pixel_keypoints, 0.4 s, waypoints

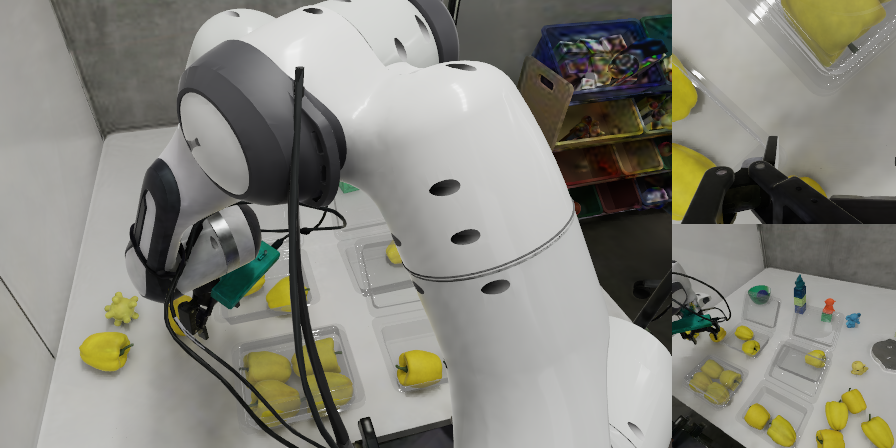R -218 182 910, -1 77 64, -50 55 -67, 85. Camera 860, 0 -75 -66

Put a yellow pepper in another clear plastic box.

R333536560372581546321621568
